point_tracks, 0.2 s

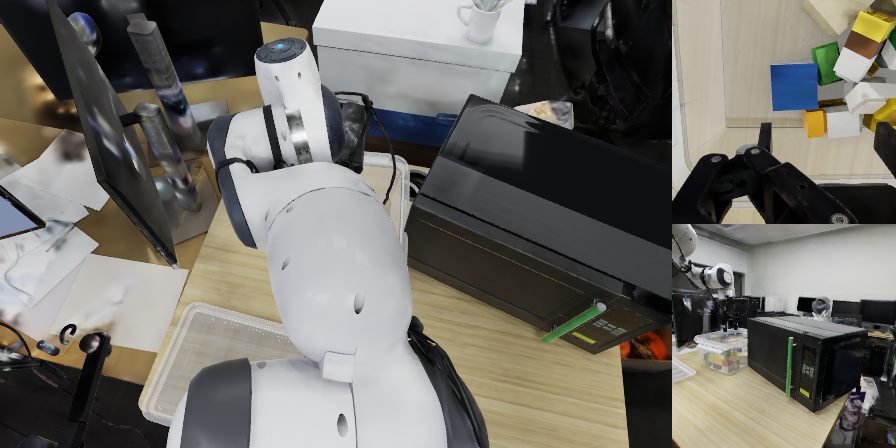R -32 -58 863, 12 50 86, -8 87 -49, 75. Camera 889, 0 -48 -88
0: (309.6, 156.3, 0.759)
1: (322.4, 175.1, 0.886)
2: (317.6, 215.0, 0.839)

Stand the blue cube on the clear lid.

0: (309.3, 161.1, 0.798)
1: (320.5, 179.4, 0.924)
2: (317.4, 217.6, 0.876)
